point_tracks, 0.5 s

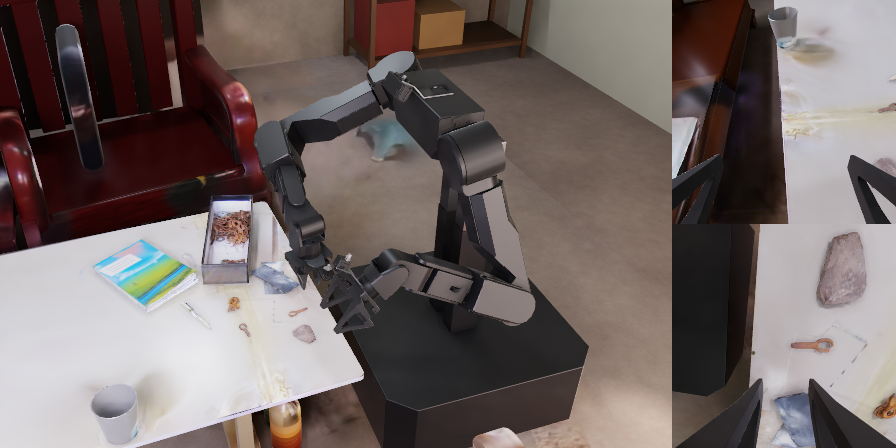R -65 145 1784, 1 83 56, -87 29 -41, 35. L -8 196 1538, -78 62 2, -30 -41 86, 99. Base. Camera 1214, 0 -83 -56
0: (308.1, 243.3, 1.717)
1: (319.5, 279.0, 1.796)
2: (299.9, 286.1, 1.773)
10: (376.1, 280.9, 1.535)
11: (324.2, 301.9, 1.590)
12: (340.6, 330.8, 1.487)
base: (0.000, 0.000, 0.000)

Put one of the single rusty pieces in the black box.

0: (308.2, 243.2, 1.717)
1: (319.7, 279.0, 1.796)
2: (299.9, 286.2, 1.773)
10: (376.1, 281.0, 1.536)
11: (324.2, 301.9, 1.590)
12: (340.6, 330.8, 1.487)
base: (0.024, 0.006, 0.000)
